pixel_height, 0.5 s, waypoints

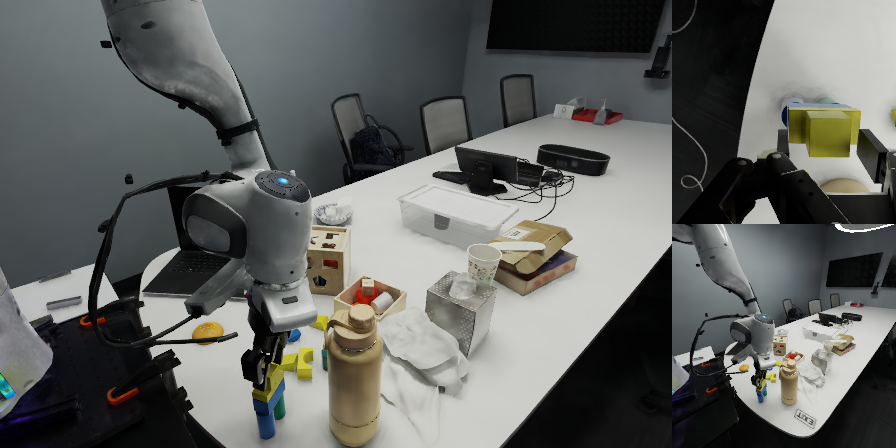R -121 511 482, -15 99 4, 33 1 95, 55. Camera 648, -1 44 90, 100 1 0

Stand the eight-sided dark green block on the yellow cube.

R271314197501483495508
